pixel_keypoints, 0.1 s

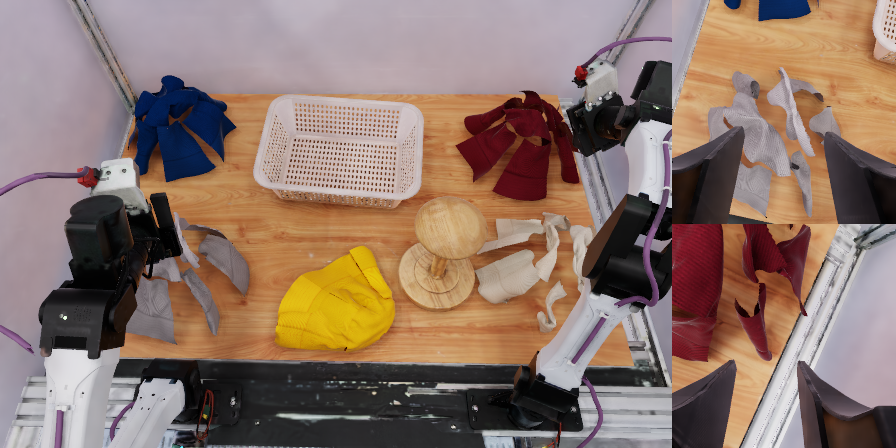R 505 -180 995, -9 -27 96, 87 -49 -6, 46. L -295 5 781, -13 -52 84, 99 -14 7, 60. Camera 951, -2 -51 -86

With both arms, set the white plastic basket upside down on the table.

R797357450739357454772326450 L299573500340499500290510500
